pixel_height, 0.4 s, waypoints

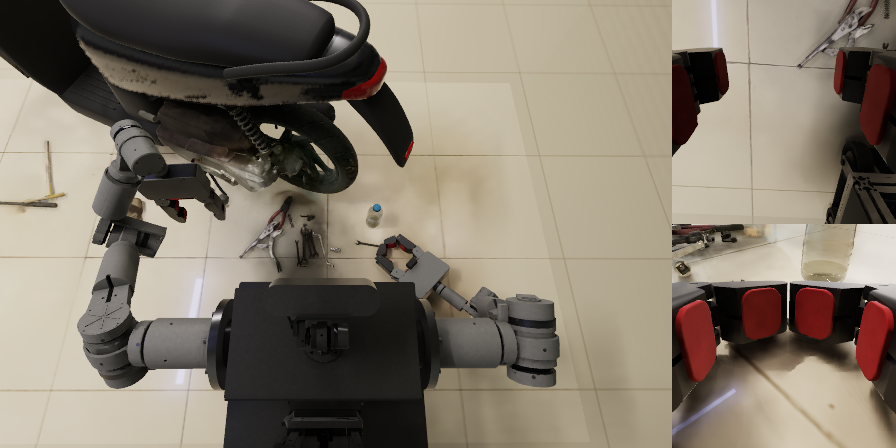R 201 1405 449, -66 31 68, 72 1 70, 1. L -432 1084 444, 1 100 -1, 100 -1 2, 106. Camera 1425, 1 93 36, 100 -1 0

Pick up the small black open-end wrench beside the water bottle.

R381243020500501500499 L202215341
